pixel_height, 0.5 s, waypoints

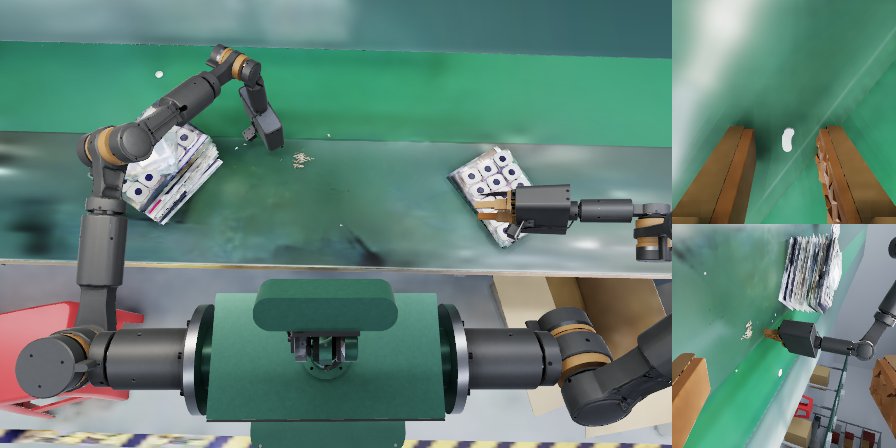R 295 856 324, -92 37 13, -37 -93 5, 49. L -165 1110 621, 0 100 0, -51 0 86, 18. Camera 1122, 1 94 33, 100 -1 0

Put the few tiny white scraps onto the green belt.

R483211266500500500499 L268138012500500500482
